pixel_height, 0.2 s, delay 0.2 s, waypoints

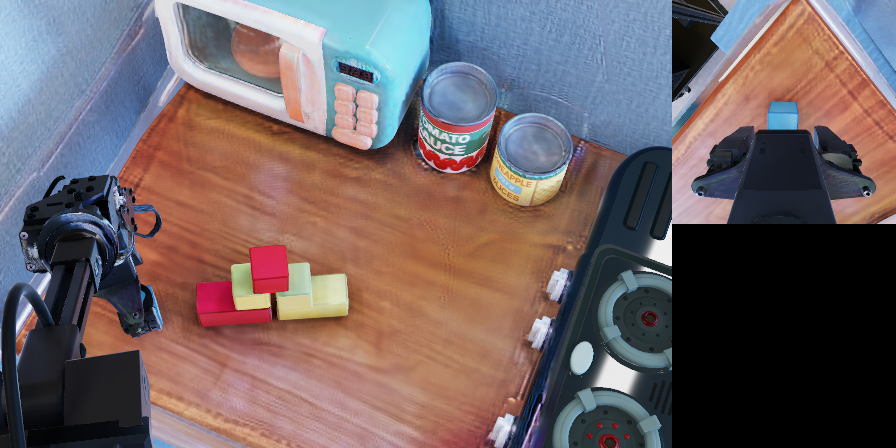R -168 813 352, 1 100 -1, -35 1 94, 52. Camera 862, 0 89 46, 100 0 0

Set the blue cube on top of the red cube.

R138302029499501500501
